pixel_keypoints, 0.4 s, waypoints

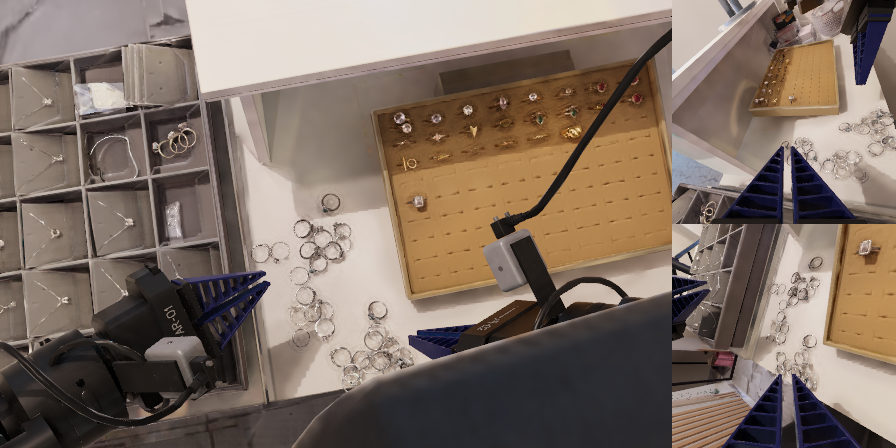R 81 107 793, -73 -6 68, 67 -26 70, 12. L -70 53 758, 80 -44 41, 35 89 29, 9. Camera 875, 0 -23 -97

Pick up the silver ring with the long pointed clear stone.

R673794513571732534592730526 L306686500428605499418569501
